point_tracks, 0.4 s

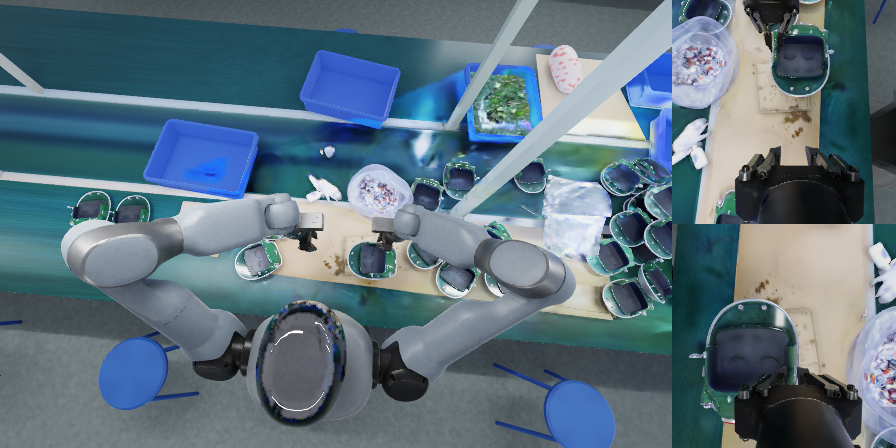R 155 73 1145, -18 27 95, 7 -95 29, 14. L -67 65 1031, 23 30 92, -4 95 -30, 35. Camera 1262, 1 -31 -95
0: (389.3, 236.2, 1.032)
1: (378.0, 248.5, 1.141)
2: (378.4, 239.5, 1.150)
10: (303.7, 233.6, 0.920)
11: (315.1, 251.8, 1.023)
12: (316.1, 235.6, 1.039)

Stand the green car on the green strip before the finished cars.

0: (424.8, 253.5, 1.017)
1: (410.0, 262.2, 1.128)
2: (410.1, 256.8, 1.134)
10: (303.2, 234.3, 0.921)
11: (314.3, 252.8, 1.024)
12: (315.3, 236.2, 1.041)
